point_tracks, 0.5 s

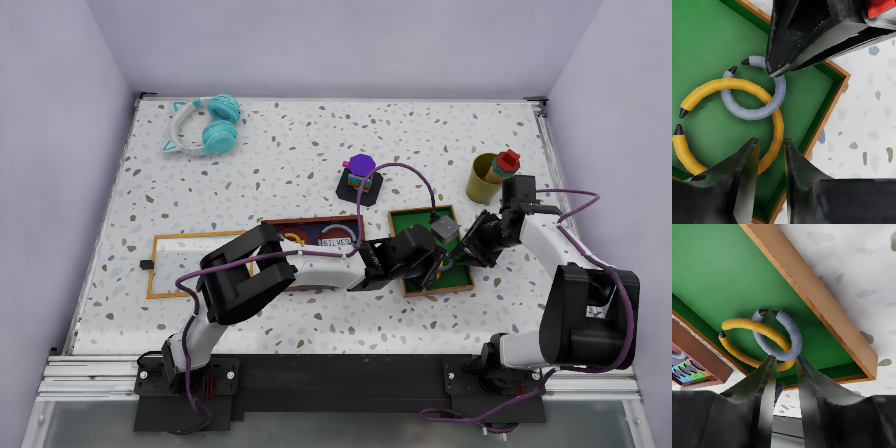R 266 71 1001, -29 20 93, 73 68 8, 19. L 204 103 993, 69 -2 73, 60 58 -55, 19. Camera 964, 1 -48 -88
0: (490.7, 247.7, 0.889)
1: (451.1, 250.2, 0.999)
2: (463.7, 262.3, 1.002)
10: (397.4, 277.1, 0.906)
11: (436.4, 277.3, 0.982)
12: (423.7, 265.9, 1.003)

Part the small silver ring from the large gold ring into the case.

0: (490.7, 247.7, 0.889)
1: (451.3, 250.4, 0.999)
2: (463.5, 262.1, 1.002)
10: (401.8, 278.9, 0.903)
11: (442.8, 277.3, 0.975)
12: (430.4, 265.9, 0.996)
